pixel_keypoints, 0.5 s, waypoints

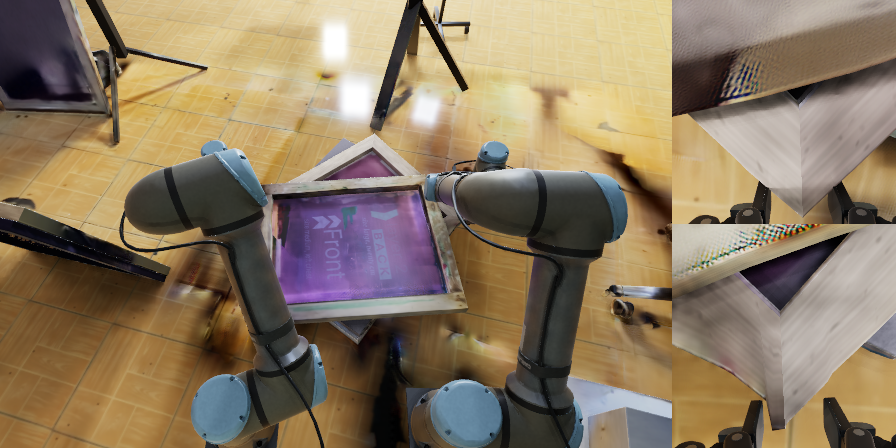R 438 -25 1355, 2 54 84, 16 -83 53, 42. L -336 -38 1386, 2 54 84, -16 83 -53, 42. Camera 1224, -2 -53 -85

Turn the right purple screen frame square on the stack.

R638448510629493509628470509 L392462487399507485403480490
